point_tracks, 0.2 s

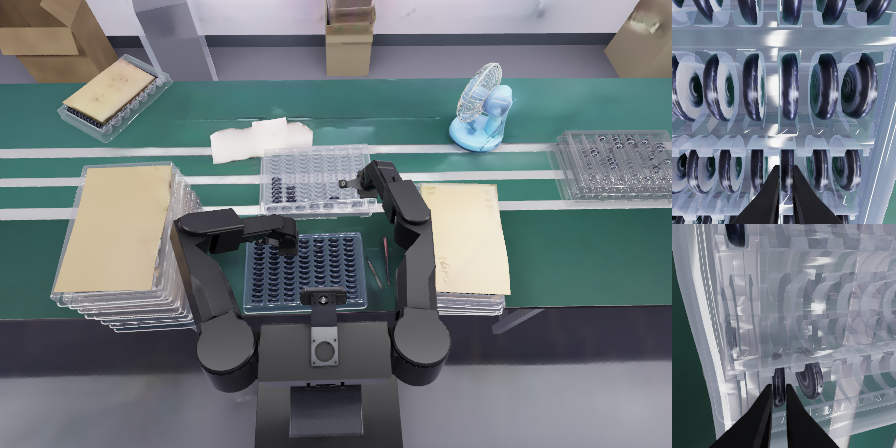R 100 -121 1492, -14 23 96, -7 -97 23, 9. L -170 96 1427, -9 45 89, -6 -89 45, 8. Camera 1360, 1 -46 -89
0: (370.0, 180.8, 1.377)
1: (363.1, 195.3, 1.489)
2: (362.4, 187.9, 1.496)
10: (287.9, 236.7, 1.321)
11: (288.6, 247.3, 1.433)
12: (288.6, 254.5, 1.421)

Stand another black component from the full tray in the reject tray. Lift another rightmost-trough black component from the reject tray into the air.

0: (370.2, 180.4, 1.375)
1: (362.5, 194.3, 1.487)
2: (362.0, 188.2, 1.492)
10: (287.6, 236.5, 1.318)
11: (288.5, 248.0, 1.430)
12: (288.5, 253.7, 1.420)
